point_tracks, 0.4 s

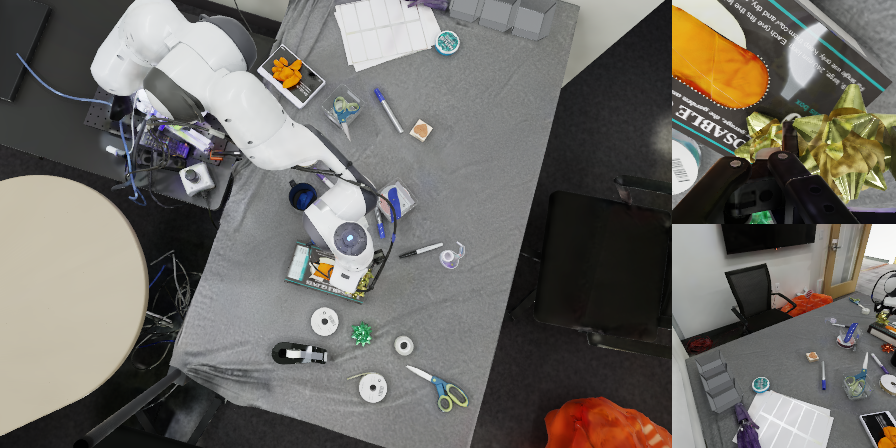R 69 126 1182, 11 28 95, 93 -36 -1, 52. Camera 1312, 0 -12 -99
0: (357.8, 260.7, 1.068)
1: (348.6, 273.9, 1.183)
2: (372.7, 264.7, 1.182)

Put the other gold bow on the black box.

0: (333.0, 249.5, 1.082)
1: (331.9, 260.4, 1.197)
2: (342.9, 257.3, 1.196)
